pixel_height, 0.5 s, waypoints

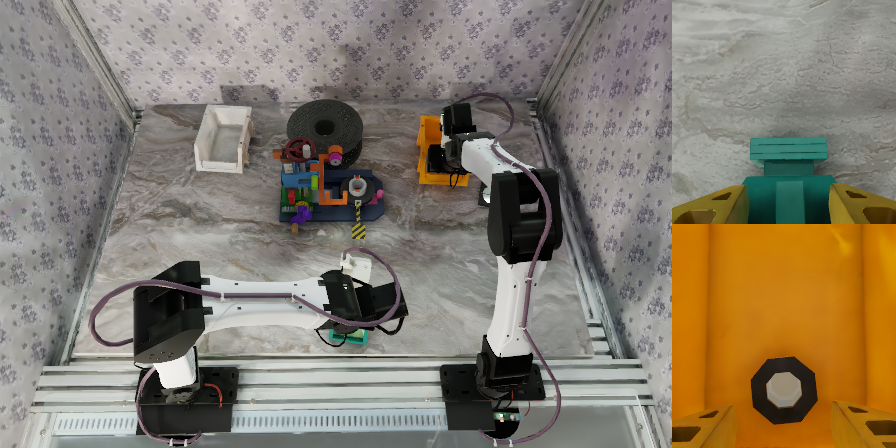R 257 897 680, 2 87 50, 100 0 -5, 39. L 17 867 303, 6 90 42, 99 0 -15, 31. Camera 947, -1 87 49, 100 1 0

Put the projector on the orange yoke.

R444164050500500500499 L351306079499500500498
